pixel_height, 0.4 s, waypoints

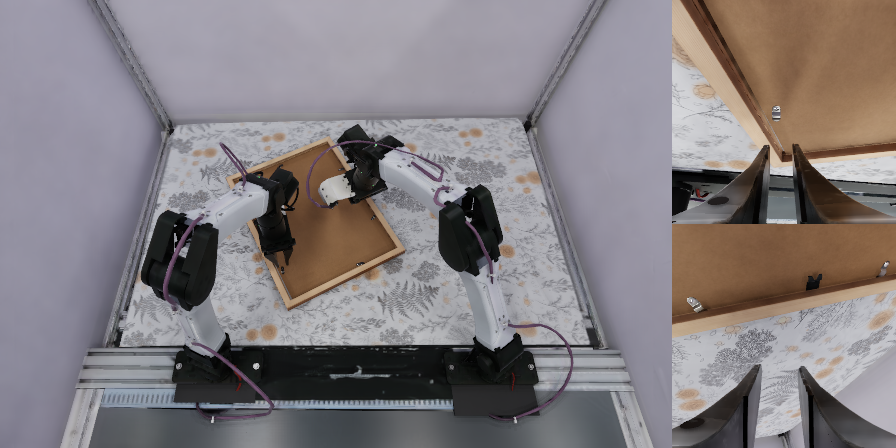R 72 870 600, -14 95 27, -44 -30 85, 28. L -153 905 406, 0 100 -5, 97 1 24, 16. Camera 959, -2 87 49, 100 2 0

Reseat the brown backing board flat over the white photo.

R370186090502500500499 L281257057504499500501
